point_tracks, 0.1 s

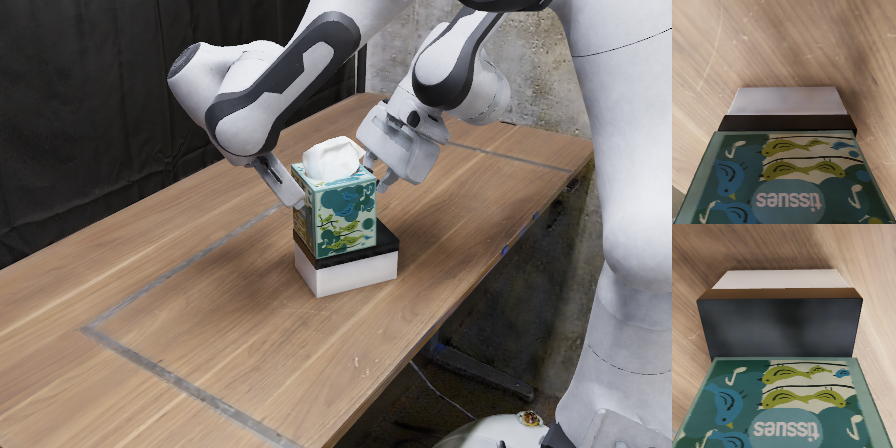R 65 -79 1185, -49 84 25, 38 46 -80, 47. L -75 -51 1131, 50 64 59, -38 -45 81, 46. Camera 701, 0 -87 -50
0: (409.5, 117.8, 1.156)
1: (365.7, 170.7, 1.212)
2: (382.1, 186.4, 1.158)
10: (249.1, 141.9, 1.061)
11: (284.3, 185.1, 1.158)
12: (297.2, 201.9, 1.104)

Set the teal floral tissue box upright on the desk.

0: (406.5, 119.5, 1.153)
1: (362.6, 172.4, 1.209)
2: (378.9, 188.1, 1.156)
10: (252.8, 143.7, 1.064)
11: (287.4, 186.5, 1.162)
12: (300.4, 203.4, 1.109)
